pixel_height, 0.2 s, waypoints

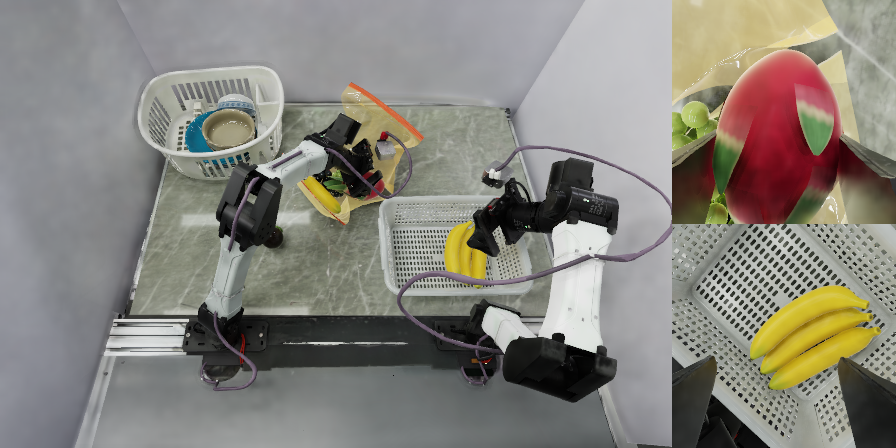R 322 703 359, -51 74 43, 71 7 70, 85. L 85 855 586, 66 73 18, 27 -1 -96, 76. Camera 923, 1 88 47, 100 -1 0

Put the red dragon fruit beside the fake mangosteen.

R476220220503489488501 L364172116500501499459
